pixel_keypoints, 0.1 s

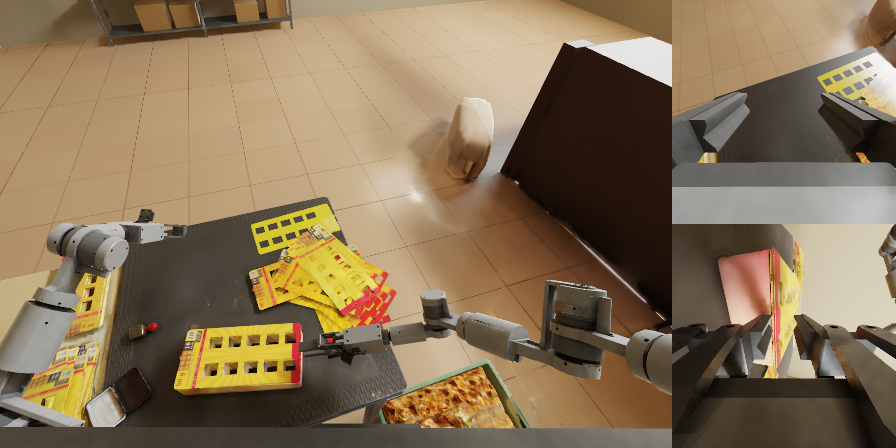R -77 330 844, -96 21 16, -26 -62 -74, 25. L -472 11 905, 0 -5 100, 100 7 0, 74. Base. Camera 941, 0 -66 -76

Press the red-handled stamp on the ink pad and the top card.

R515676500474691503467681496 L325529536363539528334525534 B500500500
